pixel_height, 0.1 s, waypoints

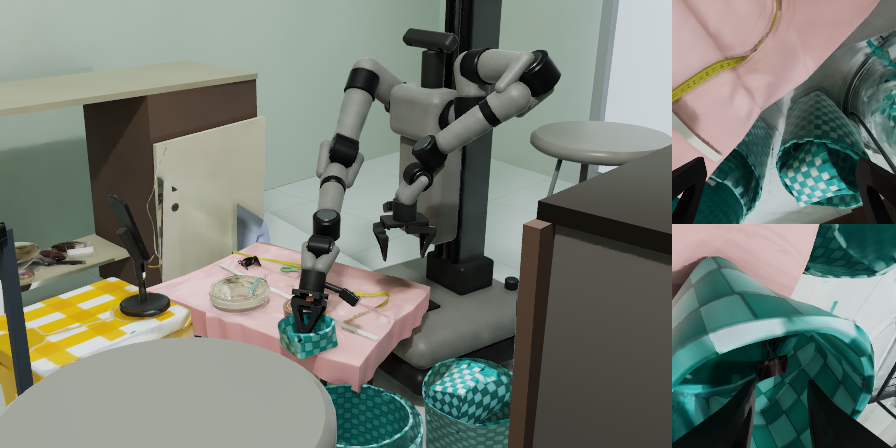R -69 793 1483, -16 90 -42, -16 -44 -88, 32. L 159 680 1654, 0 100 0, 97 0 24, 89. Camera 832, 0 34 94, 100 0 0

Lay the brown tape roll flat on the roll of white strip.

R305332040499500499501 L404254152500499500499
